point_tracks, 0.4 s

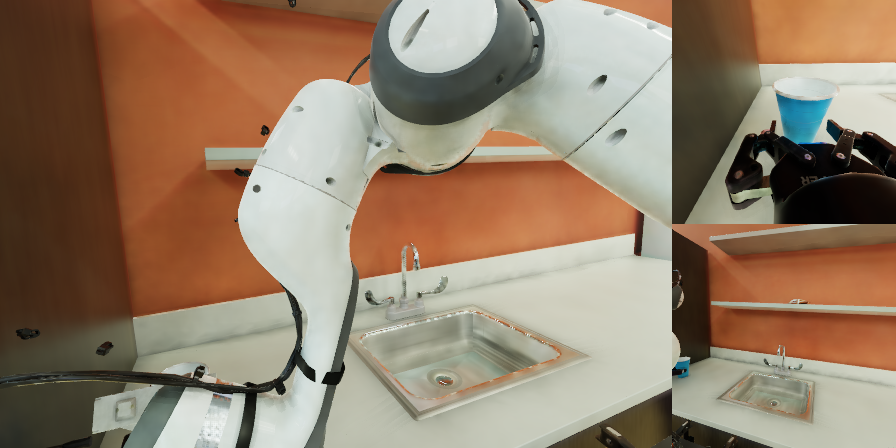R -253 322 549, -33 15 93, 93 -9 35, 83. Camera 434, -5 -99 -13
0: (176.7, 451.9, 0.437)
1: (150.5, 425.6, 0.531)
2: (217.7, 407.1, 0.567)

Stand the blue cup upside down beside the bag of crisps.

0: (177.7, 444.2, 0.455)
1: (151.9, 420.6, 0.548)
2: (217.0, 403.1, 0.585)
